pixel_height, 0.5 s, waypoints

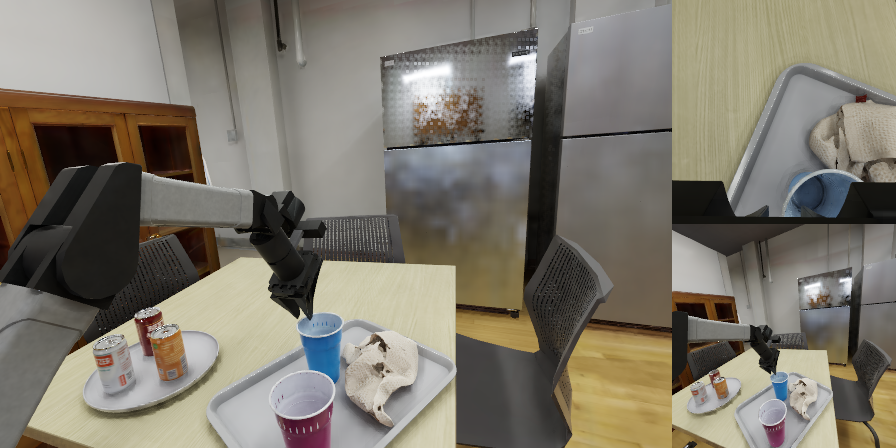R -93 319 599, 29 84 45, 89 -7 -45, 27. Camera 452, -2 23 97, 100 8 0

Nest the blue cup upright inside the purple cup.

R302322121496502502499
